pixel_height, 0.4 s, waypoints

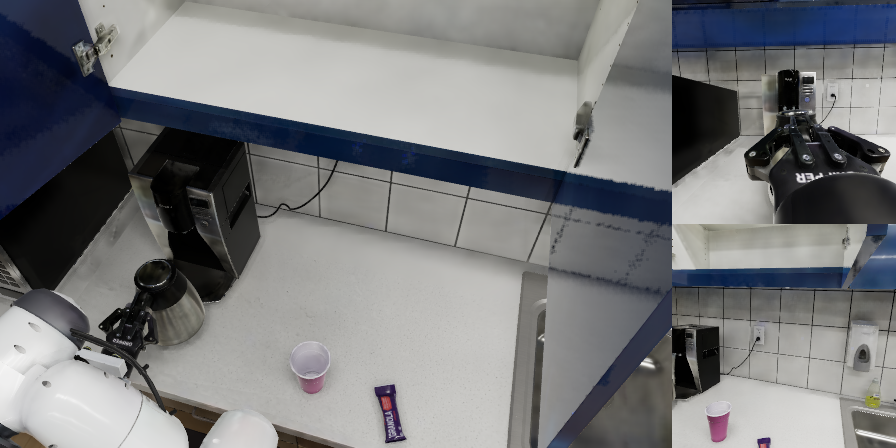R -427 1058 696, 24 -24 94, 97 -1 -25, 22. Camera 1270, 0 76 66, 100 0 0

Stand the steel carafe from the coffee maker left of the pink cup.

R180315210500525500479
